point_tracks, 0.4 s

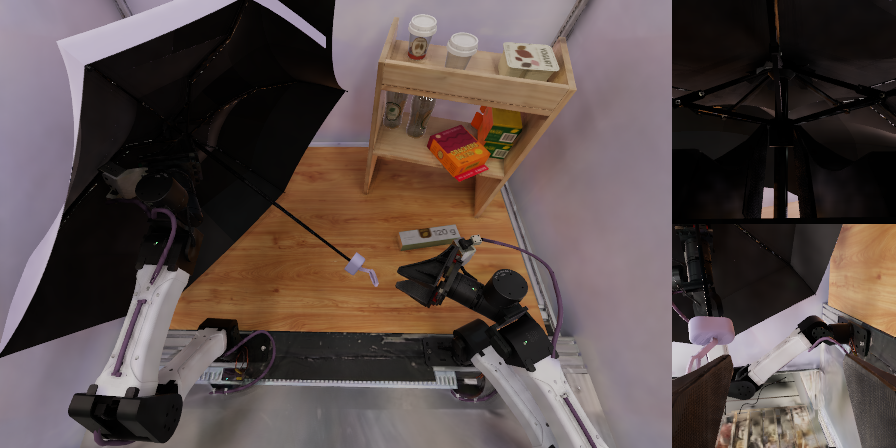R 147 113 634, -82 -42 38, 13 52 85, 83. L -316 -170 615, -42 -82 39, 25 -52 -82, 18. Camera 855, -1 -51 -86
0: (459.5, 306.0, 0.588)
1: (406.1, 267.3, 0.590)
2: (403.0, 285.0, 0.677)
10: (198.1, 186.9, 0.568)
11: (182.6, 135.4, 0.599)
12: (185.7, 149.2, 0.631)

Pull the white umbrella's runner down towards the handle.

0: (451.1, 305.4, 0.561)
1: (402.9, 261.1, 0.544)
2: (389.6, 279.4, 0.628)
10: (198.4, 181.6, 0.559)
11: (177.4, 129.9, 0.583)
12: (180.7, 136.5, 0.601)
